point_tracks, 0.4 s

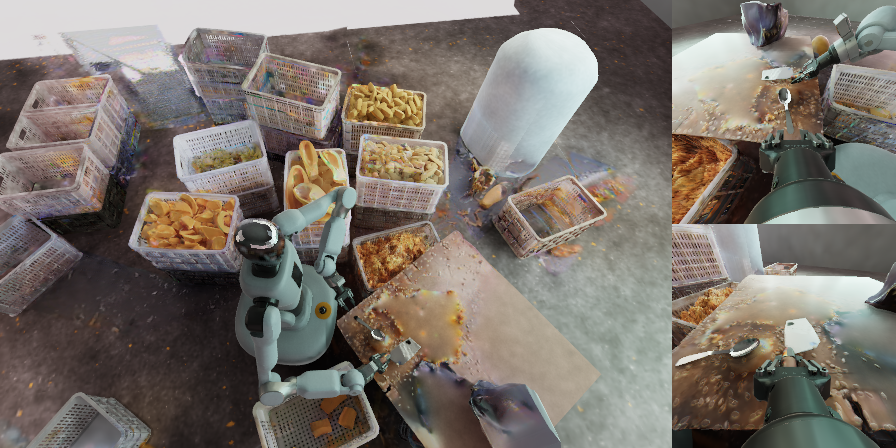R 261 668 1709, 62 -9 78, 60 69 -40, 29. L 80 439 1765, 45 79 41, -73 59 -34, 39. Camera 1829, 0 -49 -87
0: (375.0, 366.1, 1.616)
1: (384.5, 352.1, 1.719)
2: (390.8, 360.4, 1.699)
10: (341.1, 291.9, 1.716)
11: (347.3, 312.1, 1.755)
12: (355.3, 304.5, 1.775)

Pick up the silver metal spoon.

0: (375.2, 365.5, 1.617)
1: (386.6, 353.8, 1.714)
2: (389.2, 357.2, 1.706)
10: (341.1, 291.8, 1.716)
11: (347.2, 312.1, 1.755)
12: (355.4, 304.4, 1.775)
